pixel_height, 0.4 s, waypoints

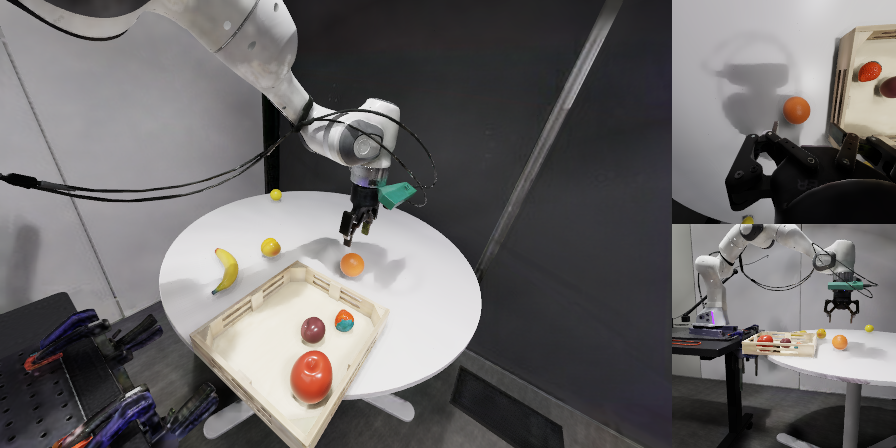R 96 353 576, -2 100 0, -61 -1 -79, 84. Camera 476, 5 47 88, 99 -11 0

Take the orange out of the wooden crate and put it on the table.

R357240122501501499499
